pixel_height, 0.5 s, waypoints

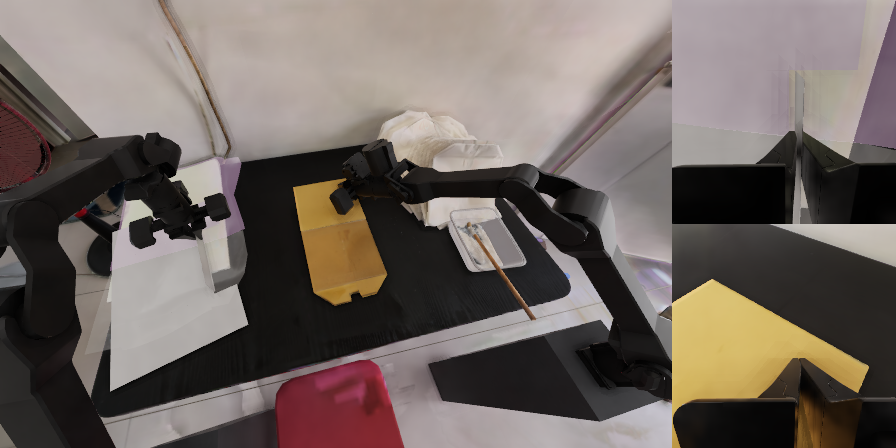R 20 515 481, -63 57 53, 64 0 77, 0. L -321 488 293, -1 100 2, 89 0 45, 0. Camera 530, 1 83 56, 100 -1 0

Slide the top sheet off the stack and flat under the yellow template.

R341186017500501499500 L200246044500523500500
